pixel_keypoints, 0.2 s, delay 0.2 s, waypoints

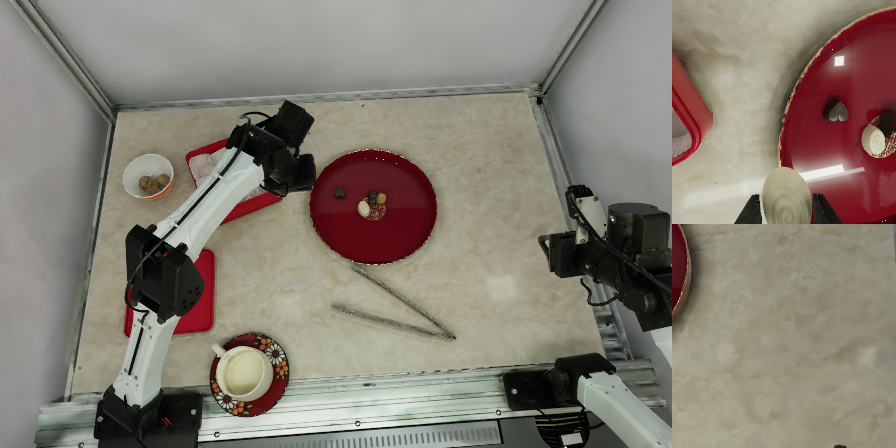R 399 28 771, -10 -26 96, 99 -13 7, 44. L -75 -87 922, 22 16 96, 97 -11 -20, 27. Camera 927, 0 -40 -92

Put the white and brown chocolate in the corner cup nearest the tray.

R766558501703527501734521501 L414386497451410493434419494
